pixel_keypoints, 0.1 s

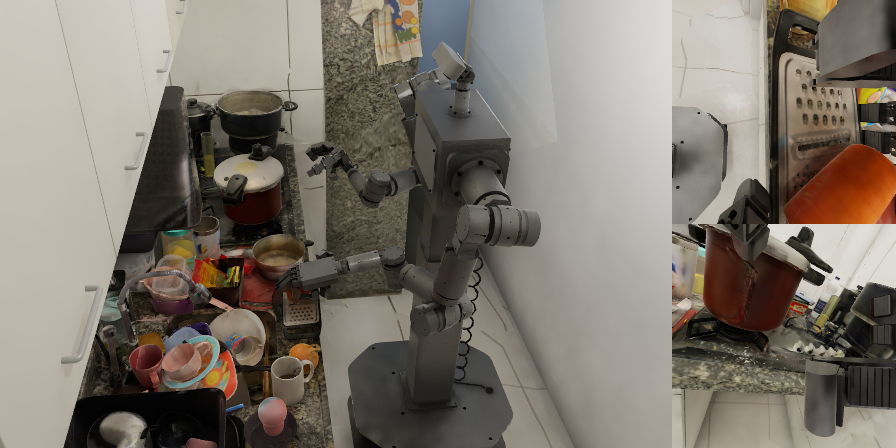R -74 -195 2282, -94 33 11, -1 30 -95, 124, tips -61 -28 152, -103 -170 146, -79 -190 142, -5 -90 64. L -84 222 1892, 5 75 66, -82 40 -40, 110, tips -59 56 144, -90 185 128, -63 202 126, -11 105 32. Camera 1316, 0 -83 -56

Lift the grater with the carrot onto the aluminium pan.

R511399500 L467558492453613496486592488t500499500i500500500m500500500r500500500
